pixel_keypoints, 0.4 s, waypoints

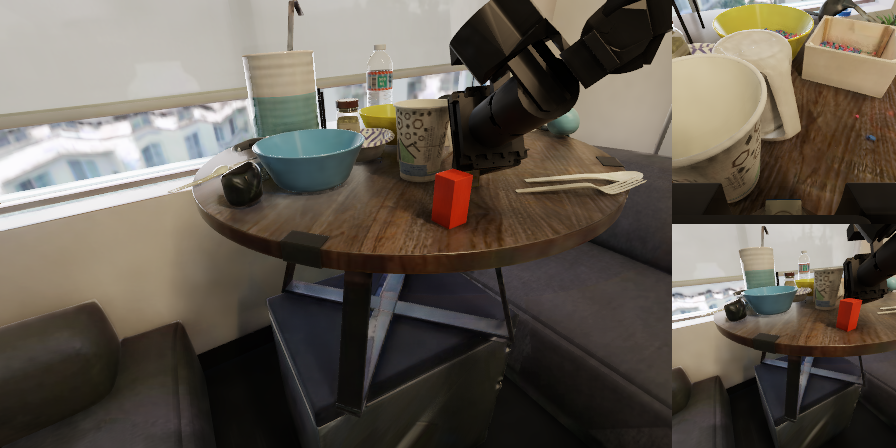R 192 -76 483, -1 2 100, 100 -9 2, 26. Camera 189, -6 -88 -47

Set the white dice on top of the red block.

R683334418622375437635374439
